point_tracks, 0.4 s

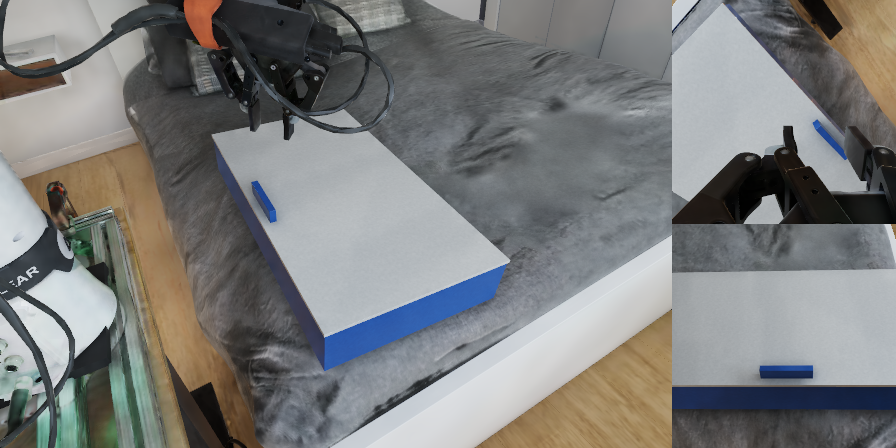R -81 -125 556, -6 67 74, -96 -25 14, 42. Camera 682, -11 -75 -65
0: (266.8, 30.8, 0.467)
1: (294.7, 130.4, 0.551)
2: (249.2, 120.0, 0.560)

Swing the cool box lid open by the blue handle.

0: (257.8, 63.7, 0.630)
1: (282.6, 134.6, 0.717)
2: (244.3, 138.4, 0.704)
